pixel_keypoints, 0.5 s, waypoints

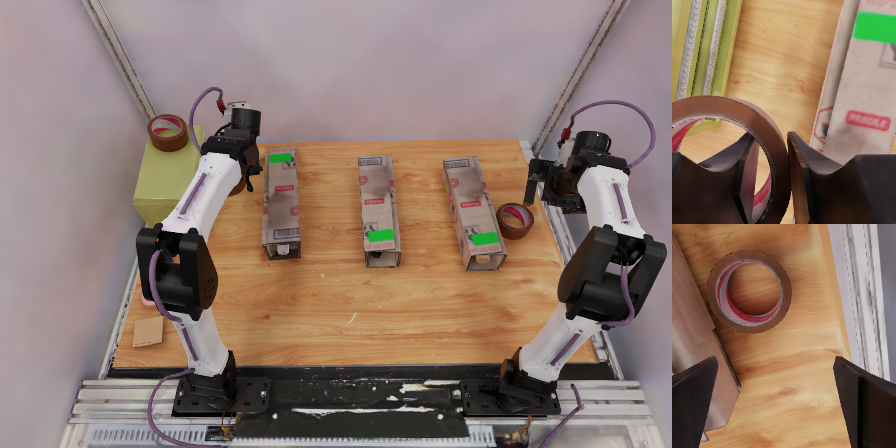R 502 -47 975, 14 7 99, 97 20 -15, 87. L -230 -134 978, -30 -18 94, 95 -17 27, 22. Camera 951, -2 -55 -83

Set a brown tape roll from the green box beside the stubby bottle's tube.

R728466499683471499733484499 L469439474475426475466425485
